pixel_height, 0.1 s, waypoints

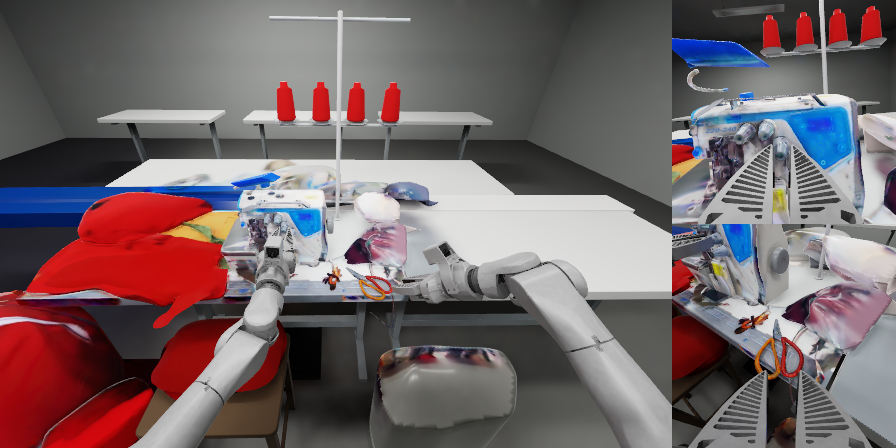R 194 568 560, -45 67 59, 80 0 60, 38. L -159 482 698, -3 0 100, 100 10 3, 20. Base. Camera 651, 1 54 84, 100 -1 0

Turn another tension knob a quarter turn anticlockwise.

R401285082501499500501 L284232169500500499490 B500500500
